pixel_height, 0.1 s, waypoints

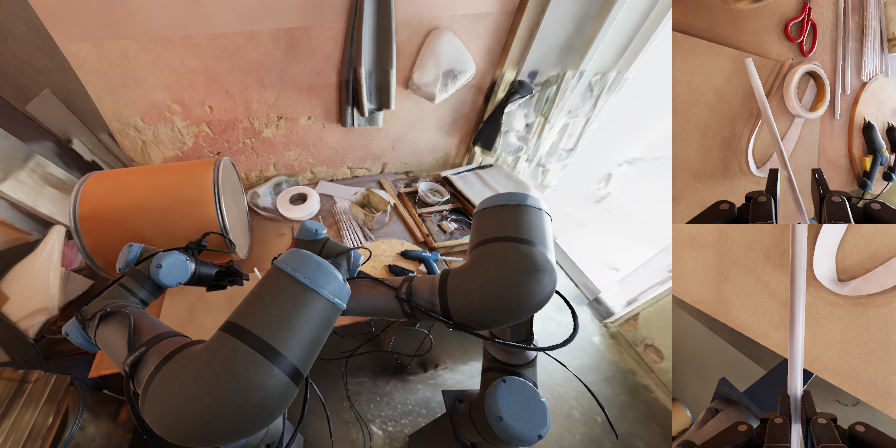R -179 791 364, -35 86 -38, 77 49 40, 11. L -306 729 455, 57 76 31, 73 -64 23, 27. Camera 911, -1 72 69, 100 1 0

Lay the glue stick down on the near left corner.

R282316120499500500490 L254292128497486465499
